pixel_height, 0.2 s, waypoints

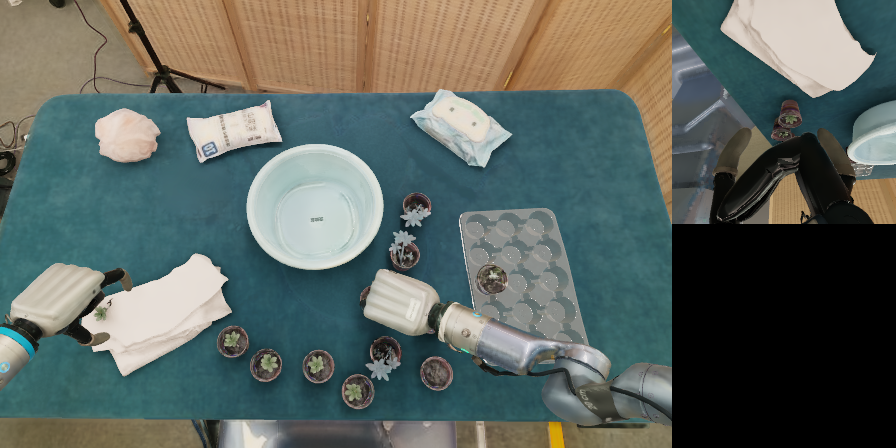R 79 767 149, -4 100 -9, -94 -1 34, 20, tips -17 98 113, -35 117 140, -29 81 87, -42 78 75, -55 82 61. L -361 682 131, 51 85 -15, 28 0 96, 68, tips 33 80 127, 49 138 137, 46 76 89, 53 76 66, 69 76 56. Camera 859, -2 93 37, 100 2 0

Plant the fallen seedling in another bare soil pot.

R409312088501501499498 L114311177500500500505t500500500i500499500
